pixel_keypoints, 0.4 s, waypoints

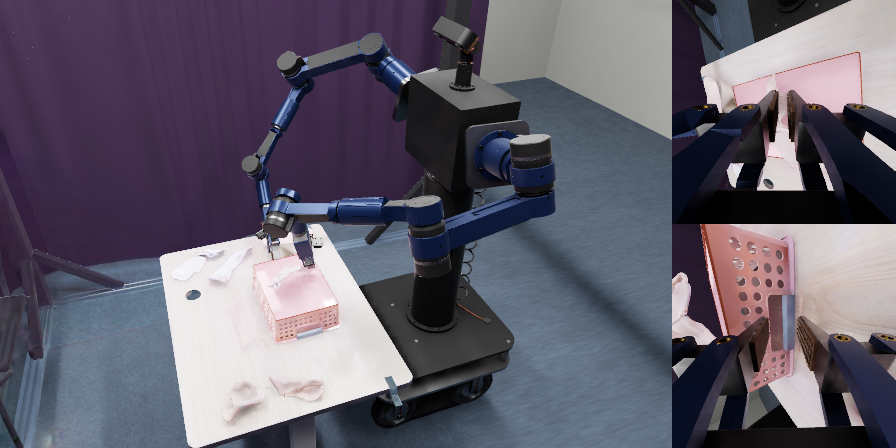R -200 122 1797, 21 92 -33, -20 37 91, 29. L -75 112 1558, 12 53 84, 19 82 -54, 8. Camera 1159, 0 -83 -56

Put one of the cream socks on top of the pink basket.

R435505500442550497440559502 L471572497479605498478595495
